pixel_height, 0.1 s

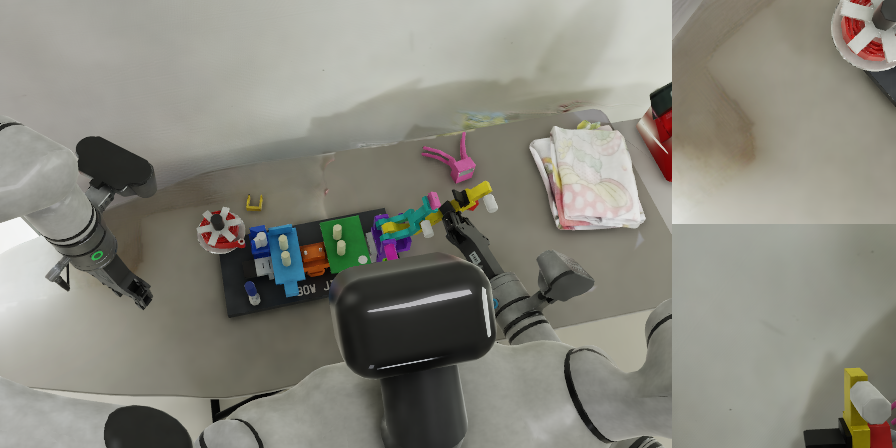R 174 759 434, -36 14 92, 67 73 15, 10. L -282 737 290, 0 100 0, 88 0 -48, 33. Camera 870, 0 88 48, 100 0 0

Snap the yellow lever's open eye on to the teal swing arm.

R447212108499499500490 L131294133500500500501
